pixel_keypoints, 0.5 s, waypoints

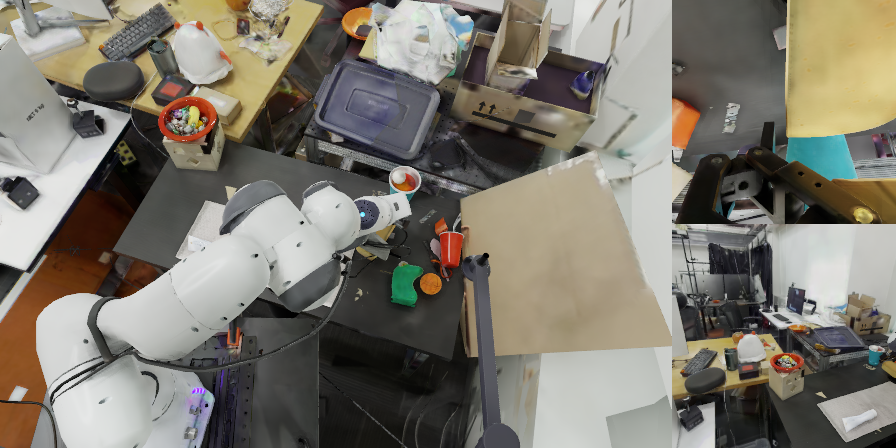R 154 -33 1297, 28 -3 96, -86 -46 23, 85. Camera 1213, 0 -46 -89

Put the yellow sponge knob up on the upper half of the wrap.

R538497510563509508529483510
